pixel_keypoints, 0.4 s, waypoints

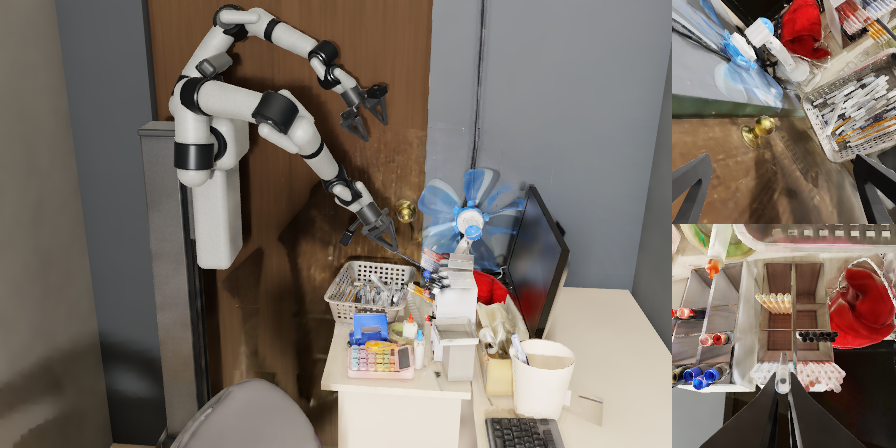R 151 60 1826, 59 80 13, 24 -33 92, 6. L 108 -259 1923, 56 80 21, -60 57 -56, 89. Camera 909, 0 -94 -34

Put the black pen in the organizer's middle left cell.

R541480515565535518567532514 L515305500
